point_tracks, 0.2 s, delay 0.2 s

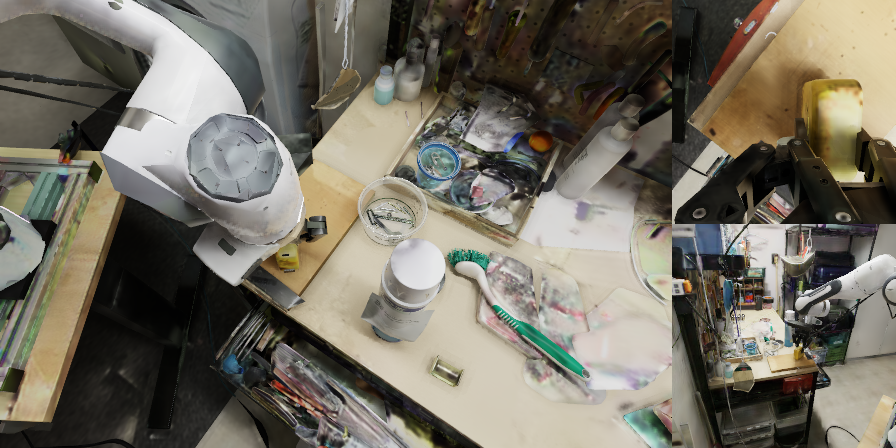R -82 25 634, -2 21 98, 100 -7 4, 34. Camera 651, 0 -45 -89
0: (273.9, 223.5, 0.517)
1: (266.8, 240.8, 0.634)
2: (300.8, 238.3, 0.635)

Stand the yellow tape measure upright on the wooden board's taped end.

0: (255.7, 233.1, 0.498)
1: (262.9, 248.4, 0.615)
2: (275.9, 247.3, 0.616)
